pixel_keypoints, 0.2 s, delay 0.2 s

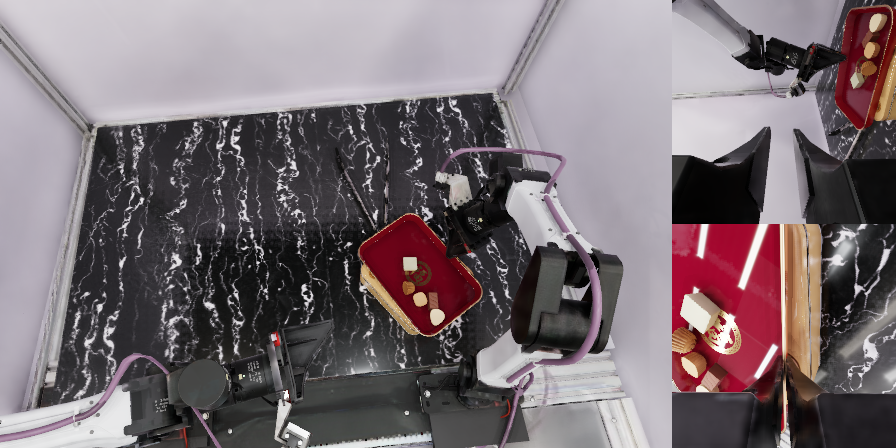R 245 57 885, -46 33 82, 76 -34 56, 4. L -16 166 631, 96 -20 20, -8 48 87, 20. Camera 915, -1 -42 -91

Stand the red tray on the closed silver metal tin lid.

R657515499606546492620534507
